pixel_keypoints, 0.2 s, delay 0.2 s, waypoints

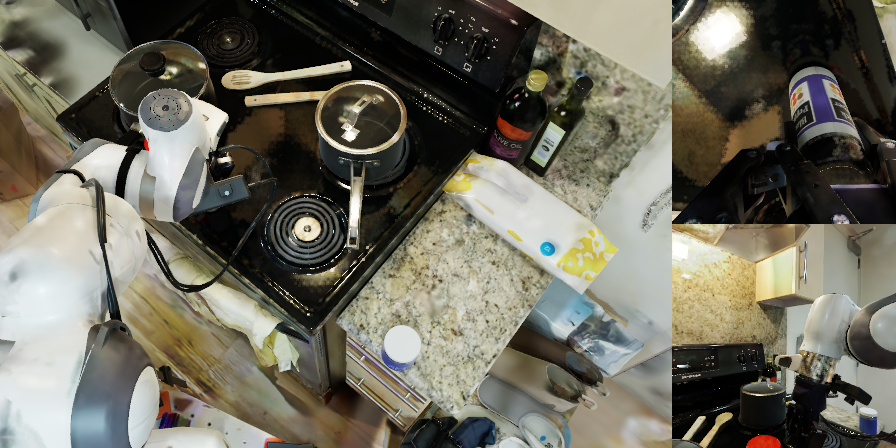R -257 -78 1095, -8 22 97, -94 31 -15, 45. Camera 1003, -1 -45 -89

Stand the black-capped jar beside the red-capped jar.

R359412507392430508347452505
